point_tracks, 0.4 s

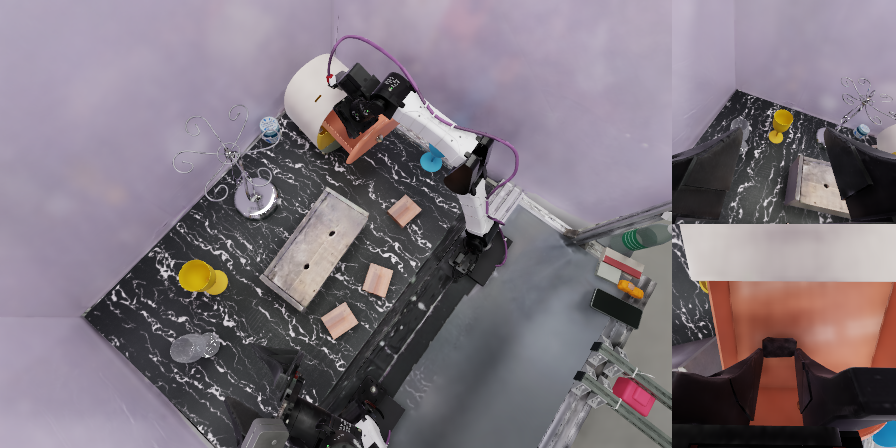R 53 -272 968, -33 -9 94, 74 -64 20, 36. L -146 240 528, -90 -42 9, 42 -91 0, 91. Camera 1056, 1 -28 -96
0: (372.1, 120.9, 0.855)
1: (347.1, 135.0, 0.963)
2: (361.3, 123.8, 0.974)
10: (311.6, 413.2, 0.517)
11: (258.0, 344.9, 0.528)
12: (228.1, 409.1, 0.528)

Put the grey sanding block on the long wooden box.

0: (379.2, 112.6, 0.799)
1: (353.0, 119.1, 0.904)
2: (358.4, 114.8, 0.908)
